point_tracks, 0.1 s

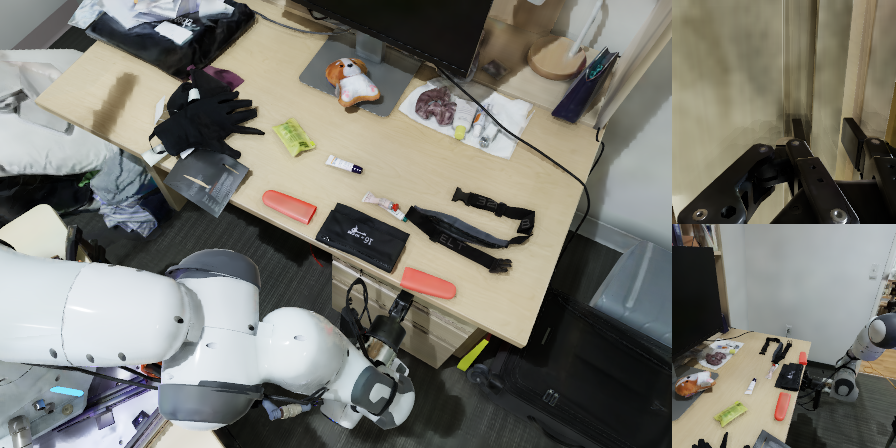R 179 128 1110, 52 -77 38, 0 -45 -90, 33. Camera 931, 0 -45 -89
0: (390.5, 326.3, 1.064)
1: (414.3, 285.0, 1.134)
2: (417.7, 276.9, 1.087)

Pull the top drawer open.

0: (390.5, 326.3, 1.064)
1: (414.3, 285.0, 1.134)
2: (417.8, 276.9, 1.086)
